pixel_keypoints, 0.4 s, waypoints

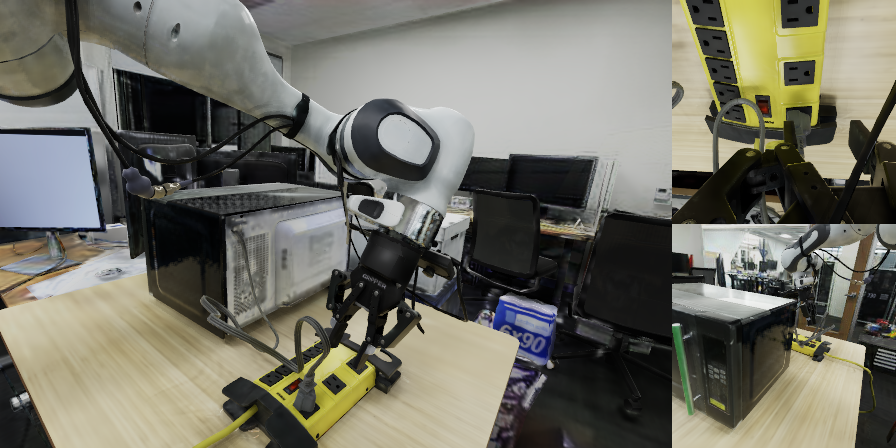R 16 172 429, -42 91 0, 72 33 -62, 45. Camera 380, 5 -97 -24

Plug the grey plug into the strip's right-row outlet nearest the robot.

R552554507502654518540694513
